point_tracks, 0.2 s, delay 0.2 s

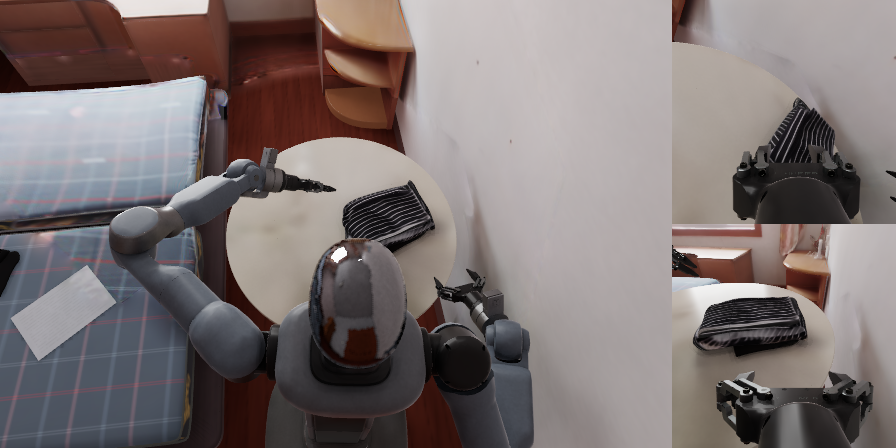R 346 150 1221, -22 -44 87, 97 -22 14, 103. L -24 -114 1311, 80 8 59, 57 16 -80, 55. Camera 1622, 2 -47 -88
0: (470.4, 296.8, 1.117)
1: (431.1, 278.1, 1.213)
2: (468.7, 268.6, 1.230)
10: (297.1, 183.8, 1.240)
11: (335.3, 190.0, 1.281)
12: (322.4, 187.9, 1.341)

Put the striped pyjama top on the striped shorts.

10: (297.1, 183.1, 1.238)
11: (335.4, 189.1, 1.279)
12: (322.5, 187.0, 1.339)
